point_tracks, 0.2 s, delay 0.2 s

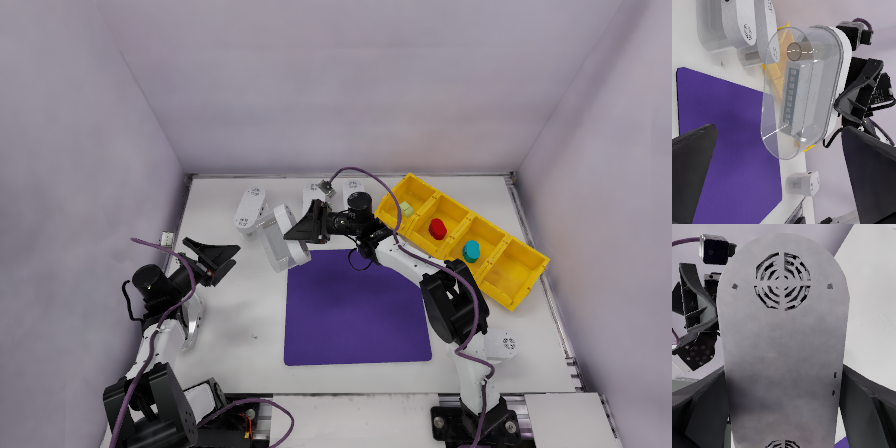R -108 28 918, -99 -5 16, 15 12 98, 70. L -258 77 889, 54 -64 54, 33 -43 -84, 93. Camera 989, -1 -55 -84
0: (340.1, 237.9, 0.899)
1: (288.3, 233.5, 0.874)
2: (297.9, 236.8, 0.963)
10: (194.0, 291.9, 0.824)
11: (232.9, 246.8, 0.841)
12: (229.2, 263.5, 0.936)

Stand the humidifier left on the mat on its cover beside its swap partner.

0: (333.8, 228.4, 0.912)
1: (285.3, 221.7, 0.885)
2: (287.0, 226.6, 0.933)
10: (205.7, 282.3, 0.831)
11: (235.8, 233.8, 0.822)
12: (239.3, 247.1, 0.928)
